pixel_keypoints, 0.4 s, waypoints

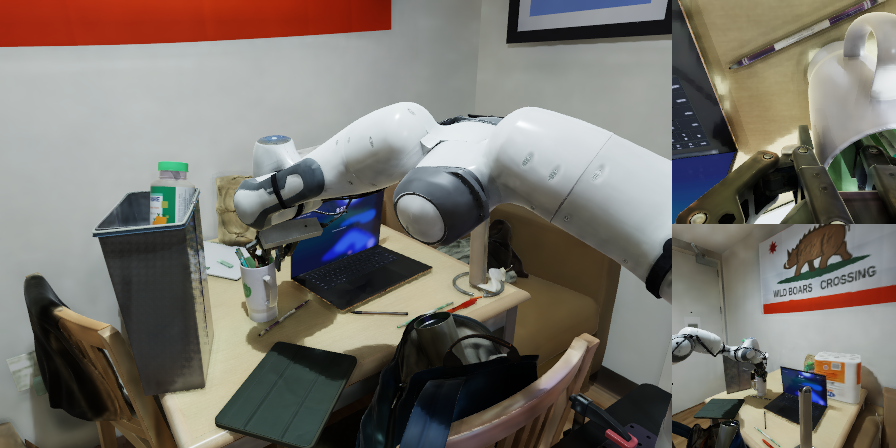R -157 108 1107, -10 81 58, -87 21 -44, 26. Camera 621, -4 -93 -36

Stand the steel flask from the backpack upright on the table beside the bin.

R438502500447556503426565499
